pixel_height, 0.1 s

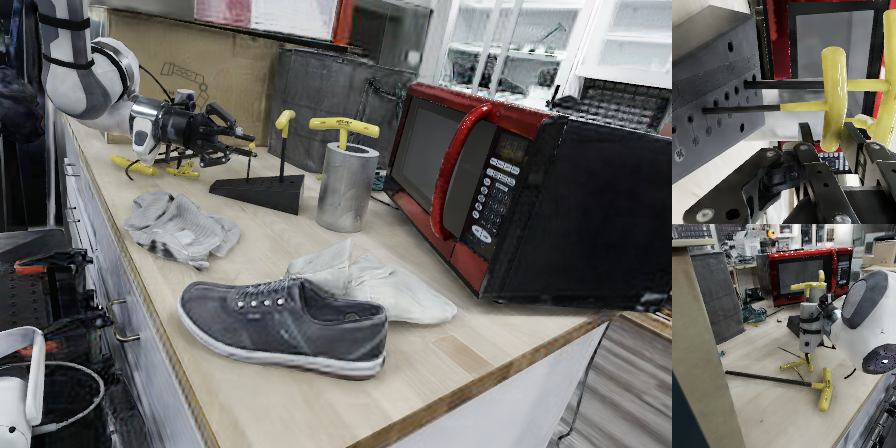R -150 193 824, 100 9 -2, 9 -99 -6, 27. Camera 306, 6 37 93, 99 -17 0

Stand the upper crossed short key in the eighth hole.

R249144117501500500499
